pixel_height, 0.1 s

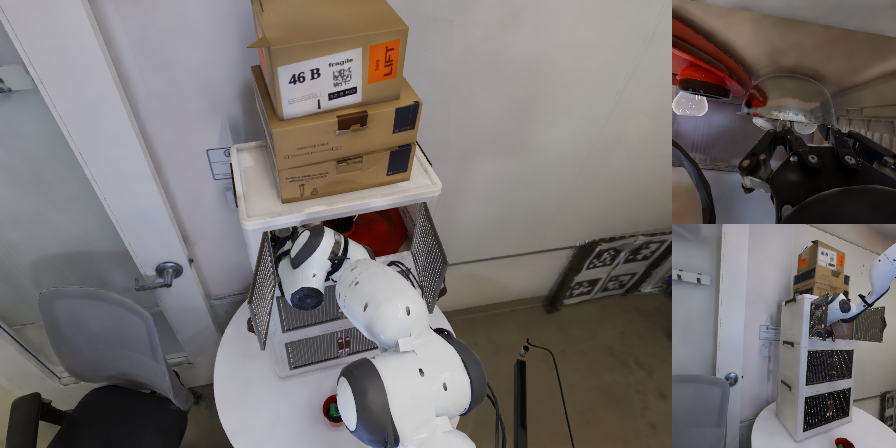R -148 868 793, -24 35 91, -95 12 -30, 50. Camera 1492, 0 73 68, 100 0 0

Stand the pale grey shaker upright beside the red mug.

R283230624500501500465
